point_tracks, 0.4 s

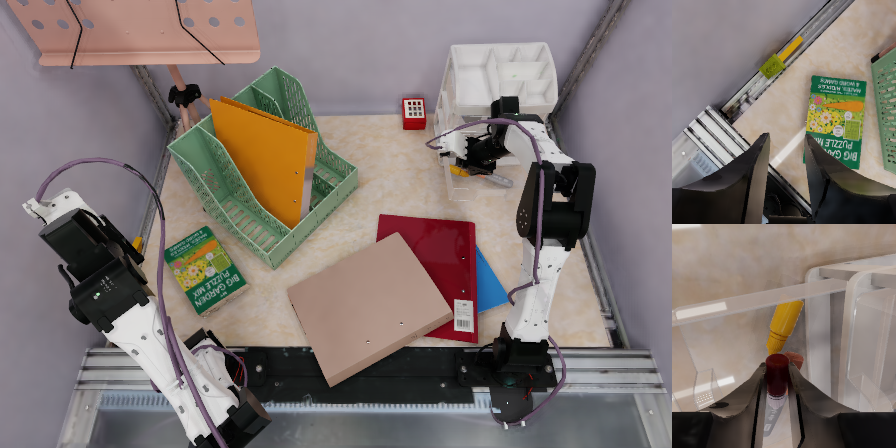R 351 -145 1081, -34 17 92, 14 -96 23, 20. L -397 59 734, -54 -21 81, 72 -62 32, 30. Camera 937, -4 -50 -87
0: (502.9, 153.4, 0.970)
1: (469.6, 175.5, 1.076)
2: (470.6, 161.4, 1.086)
10: (120.6, 278.8, 0.636)
11: (124.9, 248.4, 0.742)
12: (99.9, 266.5, 0.726)

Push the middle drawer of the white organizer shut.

0: (505.5, 161.3, 0.978)
1: (473.1, 183.9, 1.083)
2: (473.6, 175.7, 1.091)
10: (120.6, 278.8, 0.636)
11: (124.9, 248.4, 0.742)
12: (100.2, 266.4, 0.726)
